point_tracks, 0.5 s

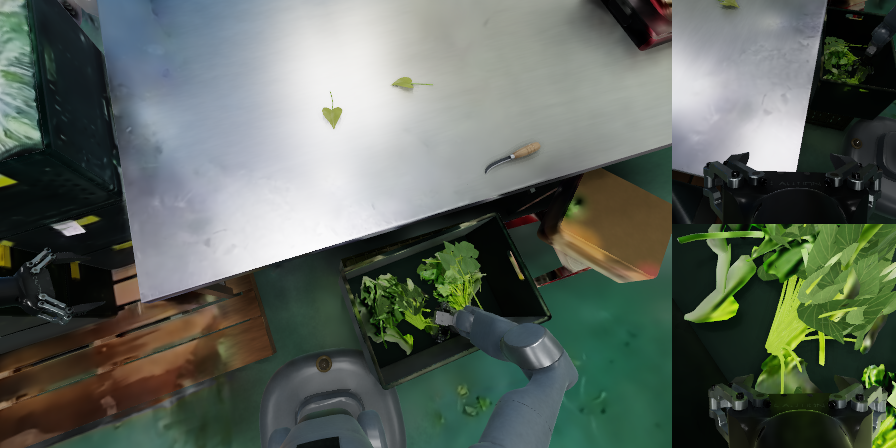R 387 386 1311, -12 26 96, 24 -93 28, 101. L -480 113 666, 46 1 89, 49 83 -26, 100. Camera 899, 2 -28 -96
0: (447.2, 322.2, 1.196)
1: (431.5, 337.3, 1.294)
2: (436.2, 306.4, 1.328)
10: (19.5, 290.1, 0.560)
11: (106.7, 307.0, 0.651)
12: (88.8, 254.3, 0.682)

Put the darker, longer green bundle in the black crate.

0: (457.8, 311.9, 1.079)
1: (440.6, 332.8, 1.168)
2: (443.5, 298.9, 1.213)
10: (19.5, 290.0, 0.560)
11: (106.8, 306.9, 0.651)
12: (88.7, 254.1, 0.682)
